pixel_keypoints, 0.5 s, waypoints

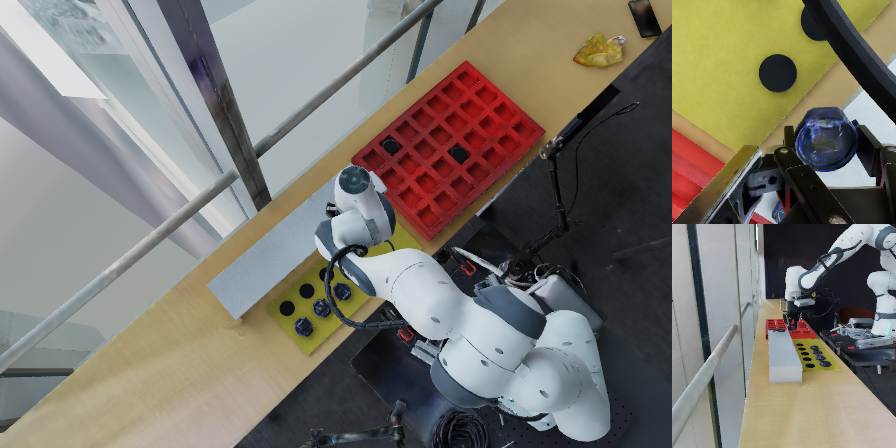R 44 -11 1406, 1 25 97, -99 -12 4, 49. Camera 1466, 1 -28 -96

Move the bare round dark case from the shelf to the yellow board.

R536509506539523507529528503
